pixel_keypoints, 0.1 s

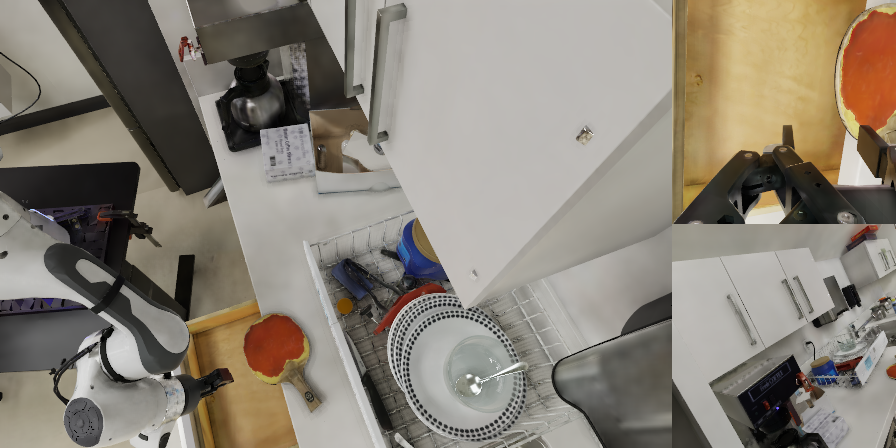R -255 348 934, 31 19 93, 83 -54 -16, 53. Camera 1071, -1 -45 -89

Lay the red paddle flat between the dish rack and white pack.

R404744490410757482441726500
